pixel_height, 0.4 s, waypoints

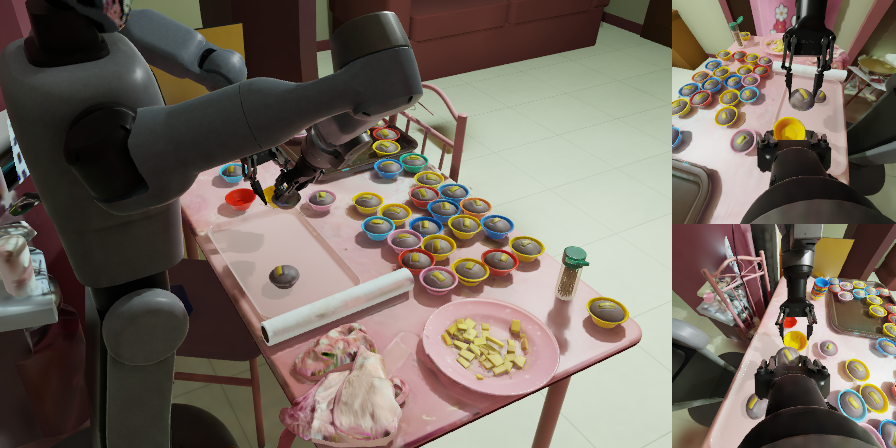R -101 730 1160, -39 80 46, 76 -1 65, 50. L -126 778 1230, 39 82 -42, -73 1 -68, 73. Camera 869, 0 57 82, 100 -1 0

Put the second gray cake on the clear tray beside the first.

R282221087500500500497 L260190081500496500498
